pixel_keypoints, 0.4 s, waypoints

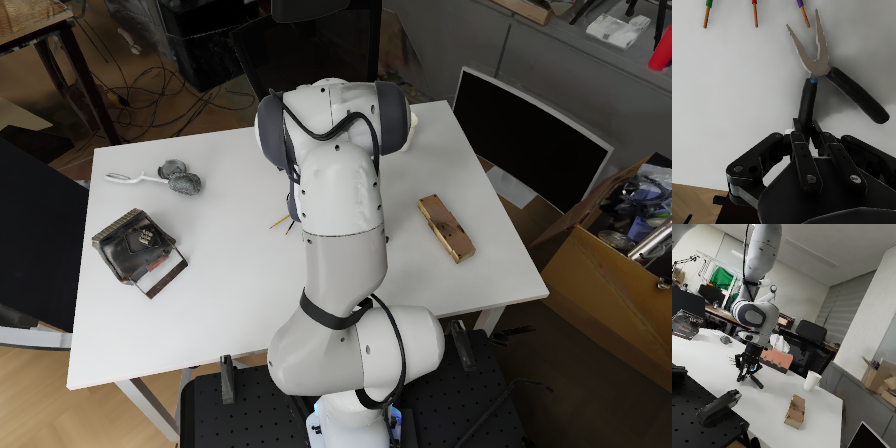R 57 83 1351, 0 61 79, 92 -31 24, 19. Camera 1146, 0 -61 -79

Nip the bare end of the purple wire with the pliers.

R527505508522548509528544506
